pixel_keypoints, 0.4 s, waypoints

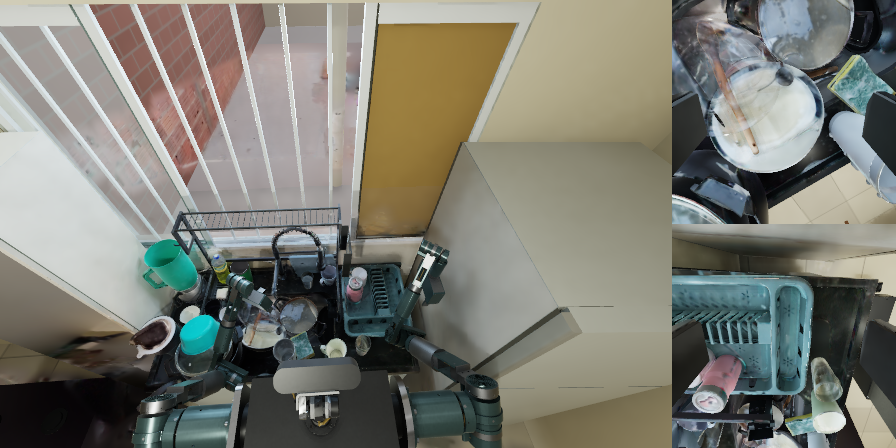R 359 290 1149, -2 65 76, 7 76 -64, 80. L -322 358 1209, 16 57 80, 89 27 -37, 80. Camera 1544, 1 -65 -76

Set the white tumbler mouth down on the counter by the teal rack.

R594583500 L426616495442648479434620502
